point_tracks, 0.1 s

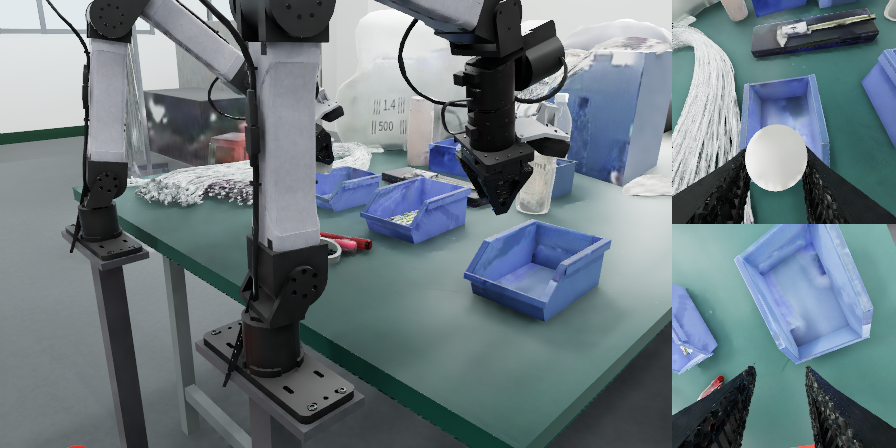R 218 -36 739, 19 80 58, 24 53 -81, 47. L -27 -147 1156, 53 47 71, 58 41 -71, 44. Camera 357, 0 -94 -33
0: (491.1, 119.2, 0.670)
1: (481.9, 186.4, 0.766)
2: (505.1, 210.3, 0.712)
10: (290.8, 122.8, 1.071)
11: (331.9, 161.0, 1.133)
12: (315.4, 151.5, 1.178)

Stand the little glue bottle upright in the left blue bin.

0: (491.0, 119.4, 0.670)
1: (481.6, 186.4, 0.767)
2: (505.2, 210.6, 0.711)
10: (293.3, 128.9, 1.084)
11: (338.1, 160.6, 1.144)
12: (321.7, 155.2, 1.187)
